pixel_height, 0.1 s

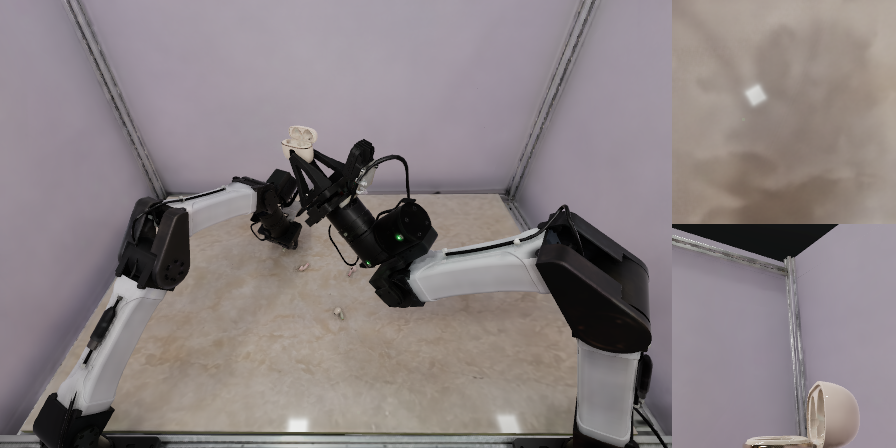R -54 267 450, -61 -62 48, 58 6 81, 23. L -142 660 663, 17 94 30, 87 0 -49, 28. Camera 674, -1 67 75, 100 2 0

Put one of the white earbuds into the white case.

R304158408500500500477 L289244013499500500479
